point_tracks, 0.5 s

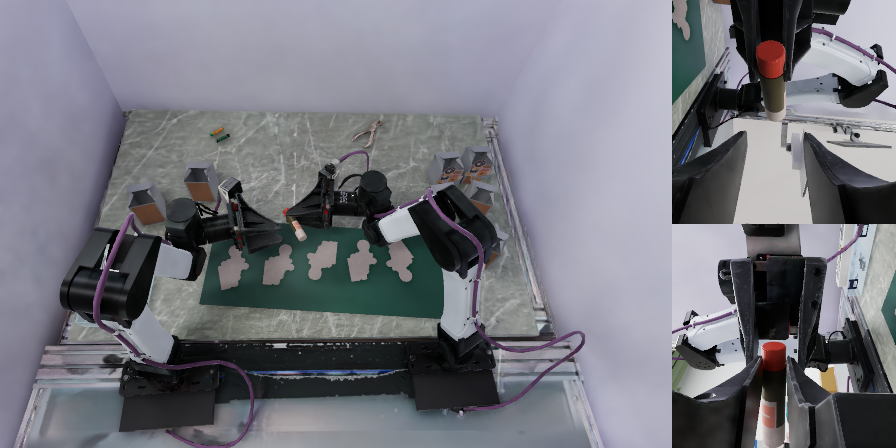R -97 -23 898, -100 -5 -4, -6 58 81, 18. L -129 16 866, 96 -19 18, 4 -58 -82, 44. Camera 952, 6 -48 -87
0: (346.4, 216.1, 0.902)
1: (292.2, 208.2, 0.882)
2: (292.6, 218.5, 0.913)
10: (218.5, 242.7, 0.844)
11: (274.4, 222.8, 0.840)
12: (276.8, 239.7, 0.892)

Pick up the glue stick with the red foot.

0: (346.4, 216.1, 0.902)
1: (292.3, 210.7, 0.890)
2: (292.5, 216.2, 0.906)
10: (221.2, 242.5, 0.846)
11: (277.0, 222.7, 0.843)
12: (279.2, 239.6, 0.895)
